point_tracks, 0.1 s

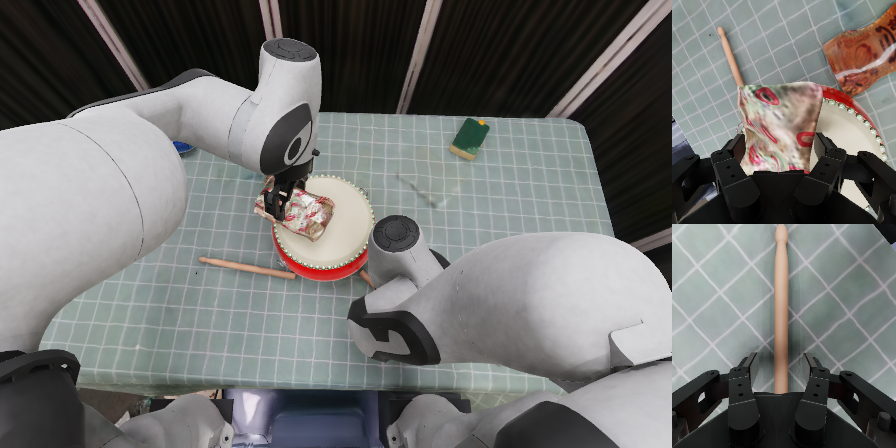R 124 168 826, 11 47 87, -71 66 -27, 47. L -93 -45 737, -11 55 83, 46 -72 53, 71. Camera 855, 1 -36 -93
0: (392.1, 280.0, 0.721)
1: (400.4, 287.5, 0.835)
2: (380.8, 308.4, 0.817)
10: (290.2, 161.2, 0.637)
11: (301.3, 187.1, 0.761)
12: (277.8, 217.9, 0.713)

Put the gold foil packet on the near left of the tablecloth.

0: (392.7, 280.7, 0.720)
1: (401.0, 288.3, 0.834)
2: (381.4, 309.3, 0.816)
10: (270.3, 168.1, 0.623)
11: (280.0, 198.8, 0.738)
12: (265.7, 217.2, 0.711)
